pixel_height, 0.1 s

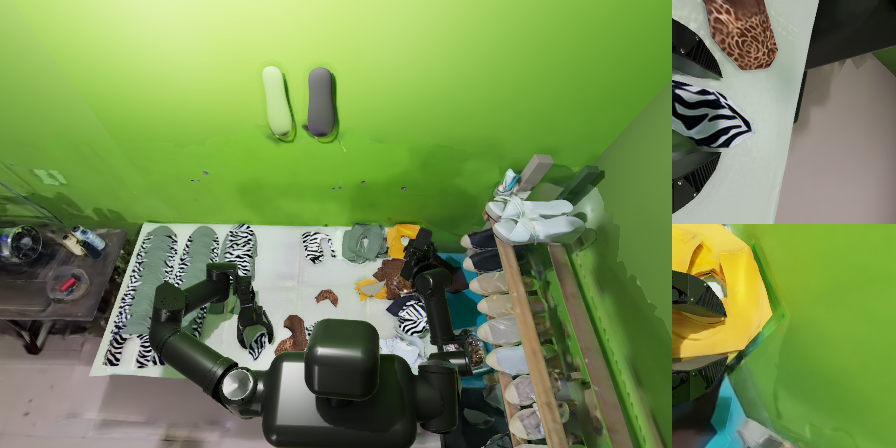R 351 1267 677, 33 63 71, 91 1 -42, 40. L -267 1322 293, 14 73 -67, -98 0 -21, 74. Camera 1328, 1 85 52, 100 -1 0

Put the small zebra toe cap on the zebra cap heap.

R420245061500500500496 L258345007500500500487
